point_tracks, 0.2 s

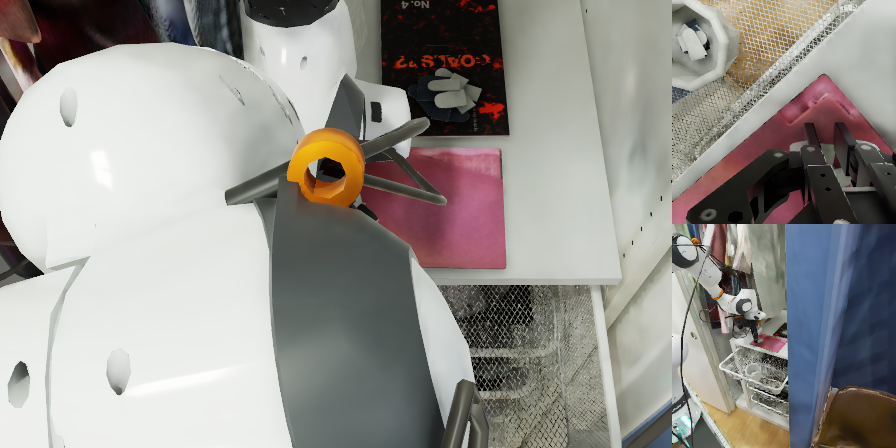R -10 4 946, 7 48 87, -71 -59 38, 18. Camera 869, -2 -44 -90
0: (316.5, 166.9, 0.841)
1: (339.2, 238.7, 0.938)
2: (313.5, 217.4, 0.953)

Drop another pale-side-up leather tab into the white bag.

0: (332.1, 178.4, 0.801)
1: (348.4, 247.7, 0.902)
2: (333.3, 236.2, 0.909)
